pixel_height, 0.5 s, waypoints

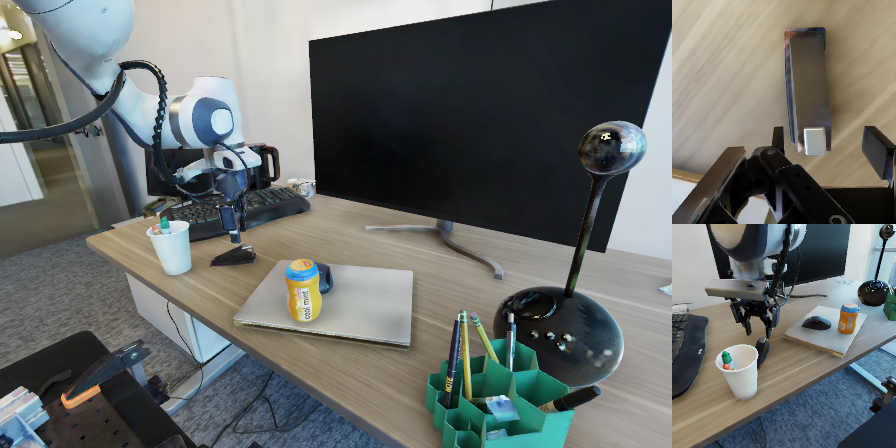R -245 311 725, 0 100 2, -7 -2 100, 62. Camera 383, -1 37 93, 100 3 0

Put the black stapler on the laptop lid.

R239253020498494500499
